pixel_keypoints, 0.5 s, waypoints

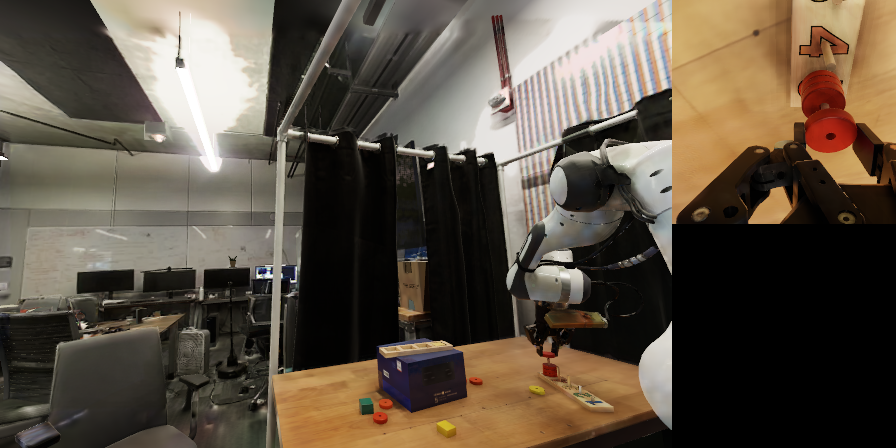R 670 407 864, 8 98 19, -99 6 12, 36. Camera 392, -4 -99 14

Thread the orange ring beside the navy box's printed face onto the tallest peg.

R713643497713695501707695496
